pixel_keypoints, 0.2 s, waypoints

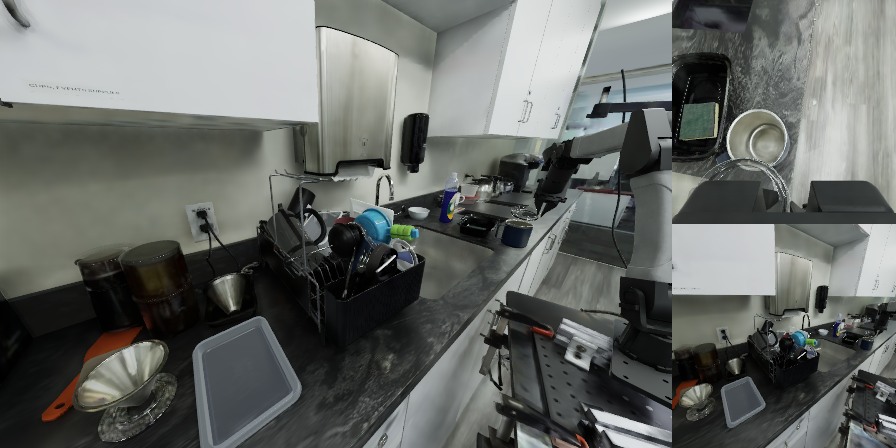R 750 -37 771, 37 59 72, 73 29 -61, 6. Camera 410, -1 -94 -35

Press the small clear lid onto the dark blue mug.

R718454502703487496708488505
